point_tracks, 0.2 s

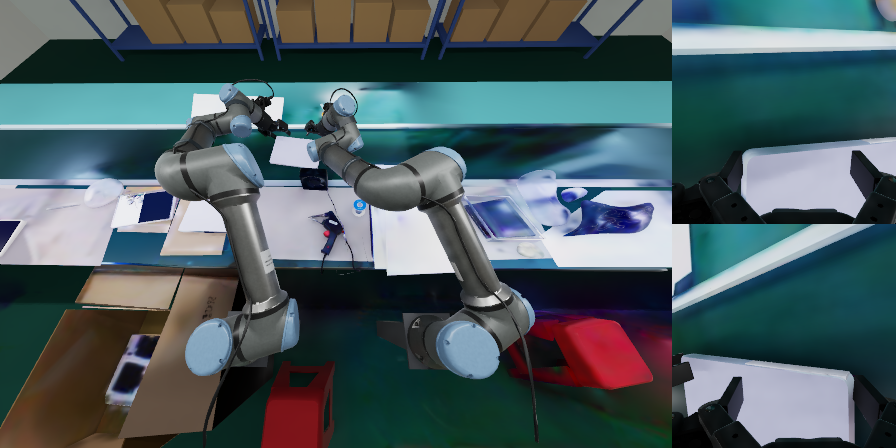R -103 -430 1004, -45 1 89, 85 31 43, 88. L -273 -455 1028, 46 14 88, 89 -1 -46, 88. Camera 771, -1 -42 -91
0: (325.2, 128.4, 0.897)
1: (305.8, 133.6, 0.981)
2: (324.8, 144.0, 1.027)
10: (265.5, 122.6, 0.922)
11: (291.5, 134.0, 1.003)
12: (275.6, 138.3, 1.053)

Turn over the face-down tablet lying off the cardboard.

0: (324.7, 126.8, 0.887)
1: (305.1, 132.2, 0.971)
2: (324.3, 142.9, 1.017)
10: (264.9, 120.9, 0.912)
11: (291.2, 132.5, 0.993)
12: (275.2, 137.0, 1.043)
